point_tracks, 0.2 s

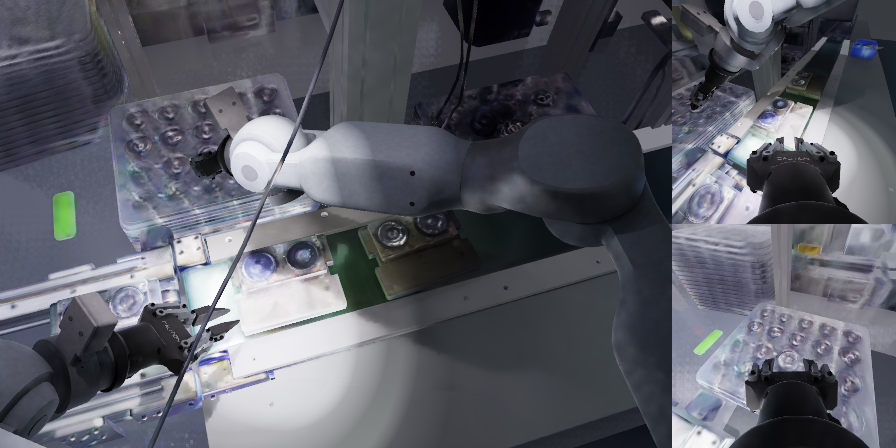R -207 -118 954, -42 -12 90, 80 -51 31, 57. L -143 125 754, 57 -11 81, 67 63 -39, 21. Camera 778, 0 -52 -85
0: (231.6, 154.6, 0.847)
1: (193.3, 164.9, 0.943)
2: (232.8, 143.2, 0.966)
10: (153.0, 342.8, 0.657)
11: (237.6, 328.7, 0.746)
12: (219.5, 307.4, 0.762)

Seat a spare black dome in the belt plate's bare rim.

0: (230.9, 155.1, 0.851)
1: (193.0, 165.4, 0.947)
2: (231.8, 144.0, 0.971)
10: (153.0, 342.9, 0.657)
11: (237.5, 328.6, 0.746)
12: (219.8, 307.7, 0.762)
